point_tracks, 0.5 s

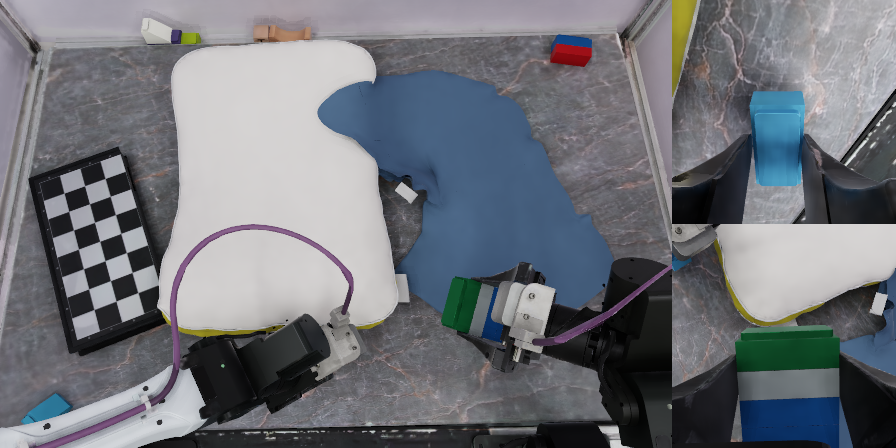R 166 102 674, -84 -21 50, 29 -95 10, 63. L -69 225 815, 35 17 92, 46 83 -32, 31. Camera 884, -1 -34 -94
0: (575.1, 337.2, 0.615)
1: (462.2, 340.2, 0.670)
2: (480.3, 274.3, 0.679)
10: (249.8, 384.0, 0.704)
11: (297.0, 391.9, 0.806)
12: (282.2, 360.2, 0.823)

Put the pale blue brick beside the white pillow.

0: (575.2, 337.2, 0.615)
1: (466.7, 323.8, 0.672)
2: (476.0, 290.2, 0.677)
10: (245.1, 387.3, 0.713)
11: (285.1, 385.5, 0.822)
12: (279.5, 373.1, 0.828)
